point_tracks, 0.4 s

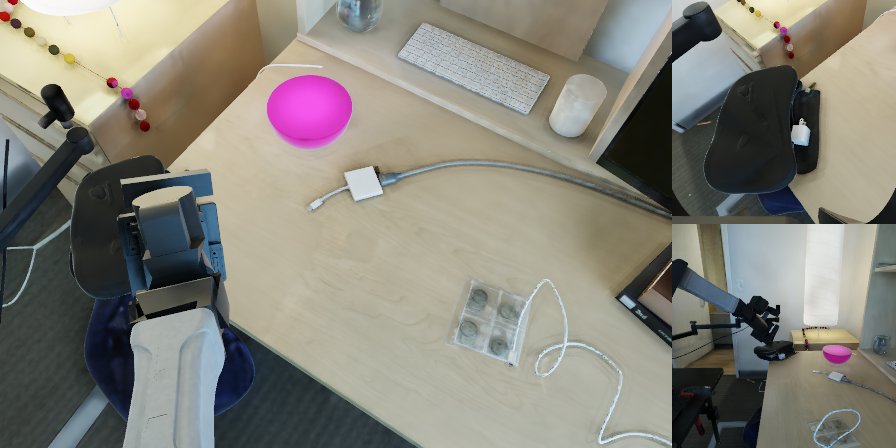R -215 54 710, -39 -27 88, 92 -17 36, 61. Camera 774, 0 -50 -87
0: (186.1, 301.2, 0.604)
1: (140.7, 271.5, 0.695)
2: (203.5, 259.5, 0.724)

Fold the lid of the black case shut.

0: (192.3, 315.5, 0.575)
1: (156.8, 279.4, 0.677)
2: (225.4, 264.0, 0.694)
